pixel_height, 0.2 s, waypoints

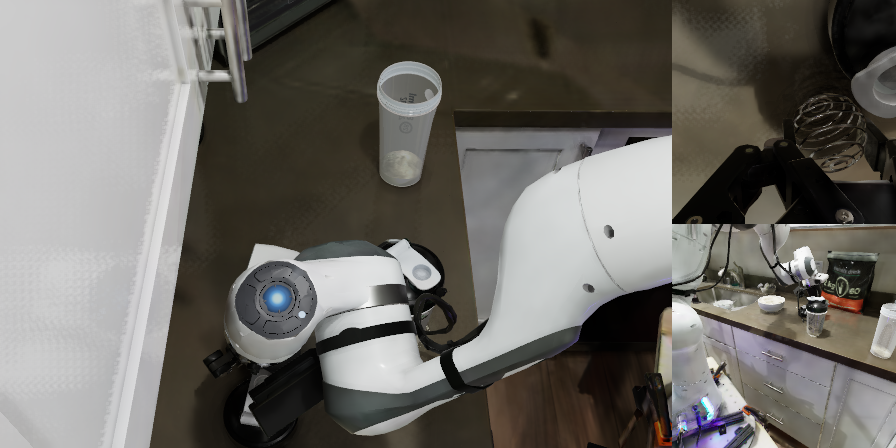R -107 880 455, -16 93 35, -81 8 -58, 51. Camera 906, 0 80 60, 100 0 0

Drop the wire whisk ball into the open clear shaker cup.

R254346024499500500460
